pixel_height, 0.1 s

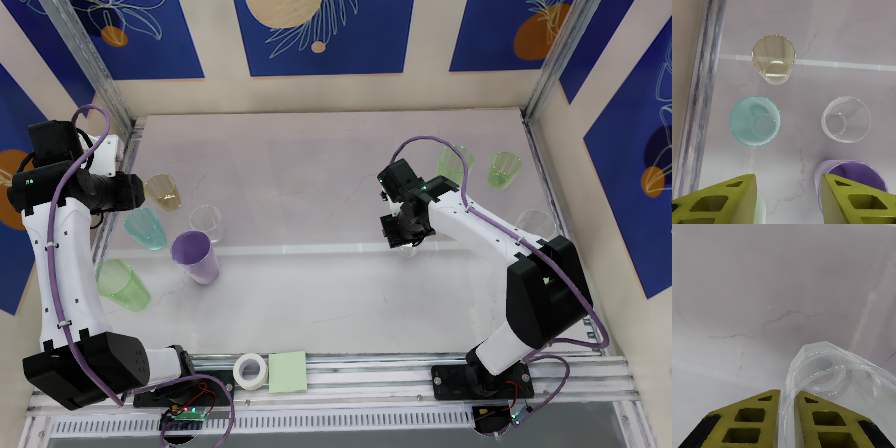R 128 848 473, -7 97 25, 96 0 27, 6. L -406 667 469, -6 83 56, 99 0 11, 31. Camera 948, -1 86 51, 100 2 0

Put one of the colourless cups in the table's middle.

R382228112501500499494 L133190253494501502499
